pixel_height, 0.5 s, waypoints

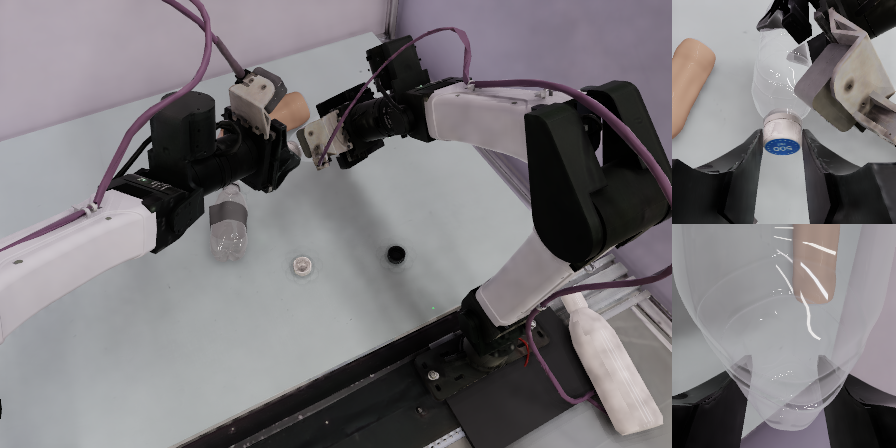R 10 570 591, -64 64 42, -37 -74 57, 52. L -75 518 479, 59 32 74, 78 0 -63, 29. Camera 700, 0 83 56, 100 0 0

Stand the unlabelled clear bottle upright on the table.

R342128127498499500459 L285155180507503508471
